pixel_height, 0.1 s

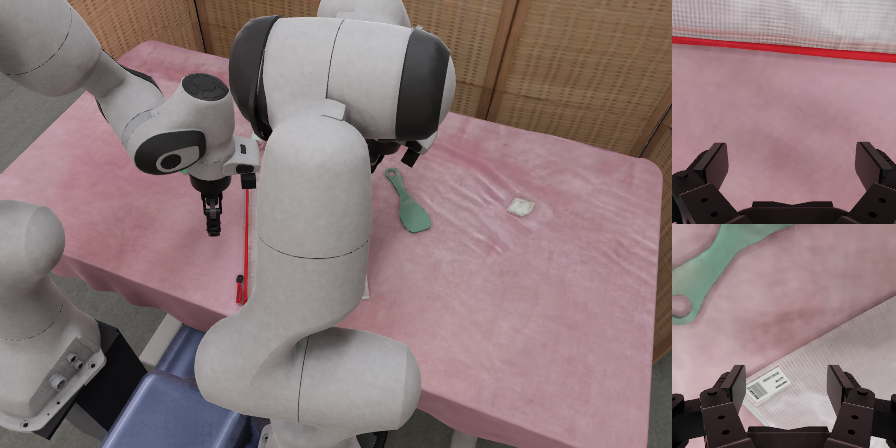R 62 877 795, -27 96 6, -45 -7 -89, 55. L -245 873 682, -14 99 2, 17 4 -98, 85. Camera 943, 0 80 60, 100 0 0

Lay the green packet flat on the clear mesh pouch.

R370173068497510497499 L210203070501499498499
